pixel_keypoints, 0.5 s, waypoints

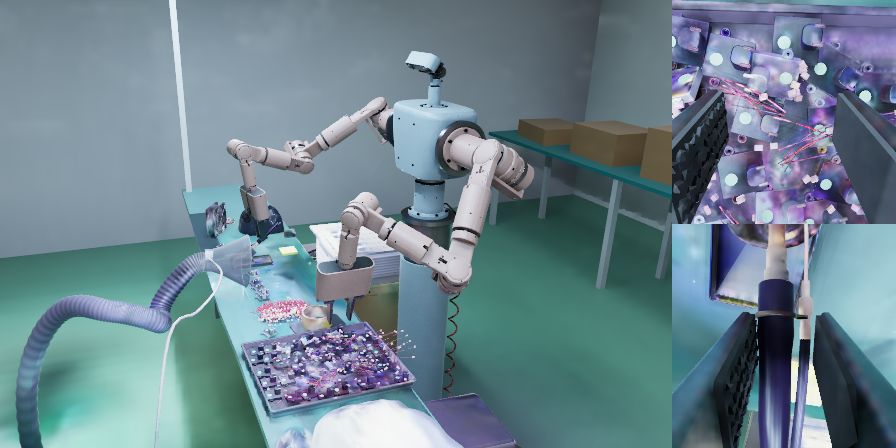R -276 41 2194, 14 90 41, -51 -29 81, 25. L 9 251 1612, -9 81 58, 94 -12 32, 48. Camera 891, 0 -94 -34

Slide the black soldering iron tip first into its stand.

R419474499427519504424517495 L507588500514634499492640501
